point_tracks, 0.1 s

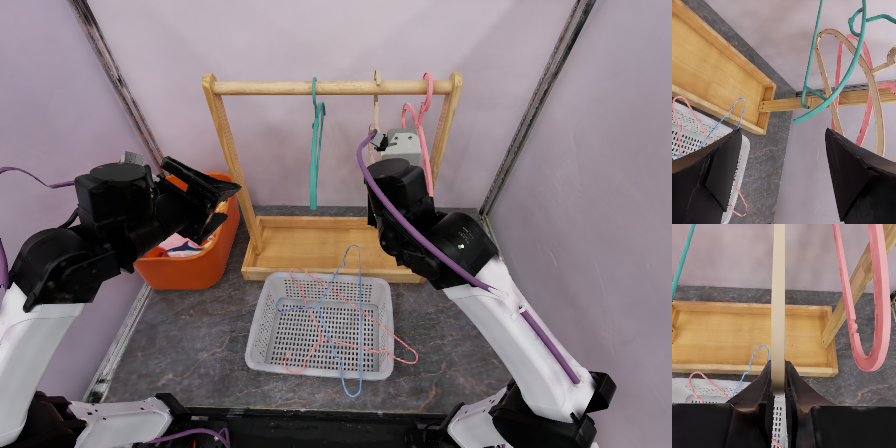R 90 -49 588, 2 -52 85, 100 -2 -4, 7. L -201 -41 562, 23 -46 86, 51 -70 -51, 68. Camera 849, -2 -68 -73
0: (392.5, 232.6, 0.485)
1: (376.7, 198.0, 0.588)
2: (391.3, 197.6, 0.587)
10: (179.8, 233.5, 0.459)
11: (232.3, 182.6, 0.540)
12: (216.2, 218.6, 0.584)

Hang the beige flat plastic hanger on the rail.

0: (394.2, 235.7, 0.480)
1: (381.9, 195.9, 0.578)
2: (392.8, 196.2, 0.577)
10: (179.8, 233.4, 0.459)
11: (232.3, 182.6, 0.540)
12: (216.2, 218.7, 0.584)
